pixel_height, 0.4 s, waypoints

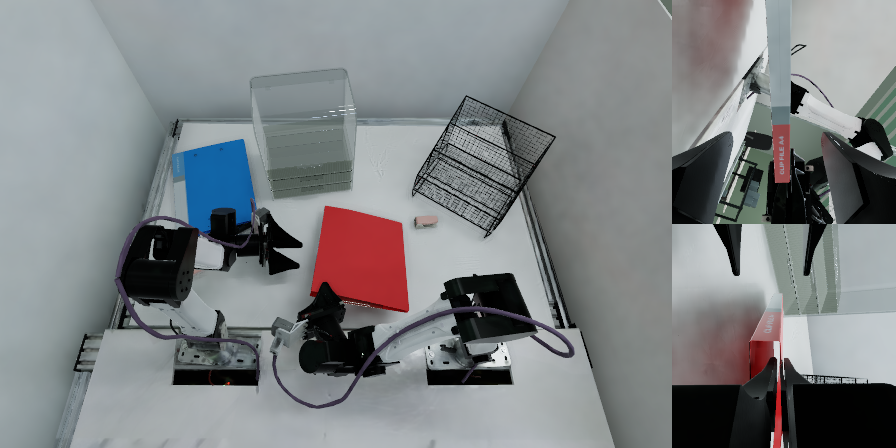R -29 820 278, -43 24 87, 15 -93 33, 2. L -101 856 383, 96 22 16, 15 -93 33, 71. Camera 965, 0 88 48, 100 0 0

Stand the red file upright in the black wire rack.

R322288147500500501498 L316253100500505499494
